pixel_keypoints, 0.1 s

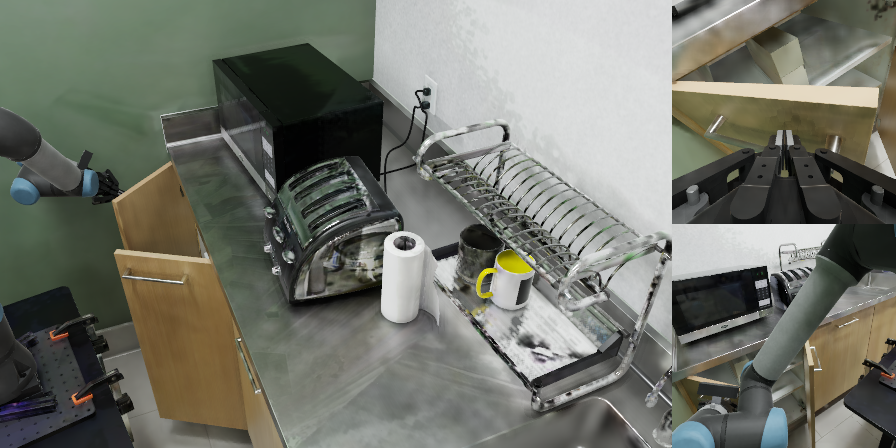R -653 -85 1906, 82 40 41, -11 81 -58, 1. Camera 1009, 0 -80 -60

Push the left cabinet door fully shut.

R252435498291458497290462500
